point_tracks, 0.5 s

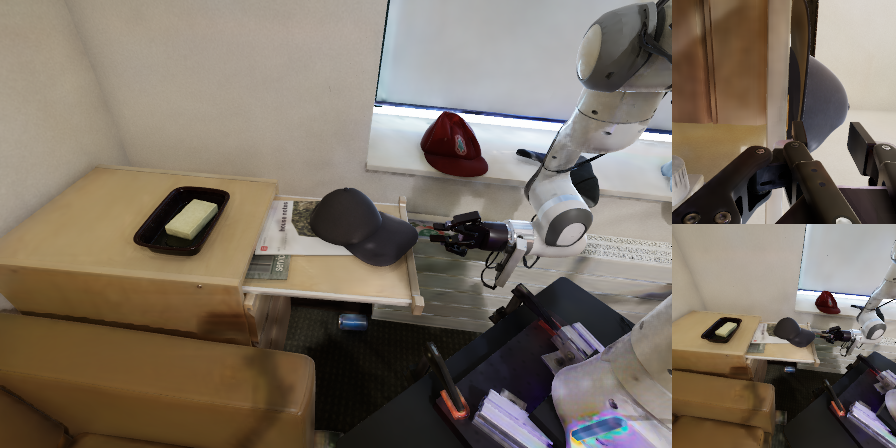R 252 22 816, -100 -6 3, 3 -75 -66, 38. Camera 525, 6 -76 -65
0: (484.3, 235.9, 0.812)
1: (433.6, 241.1, 0.834)
2: (438.9, 224.2, 0.797)

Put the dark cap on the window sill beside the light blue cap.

0: (481.8, 238.2, 0.817)
1: (431.4, 242.9, 0.838)
2: (436.7, 226.0, 0.802)
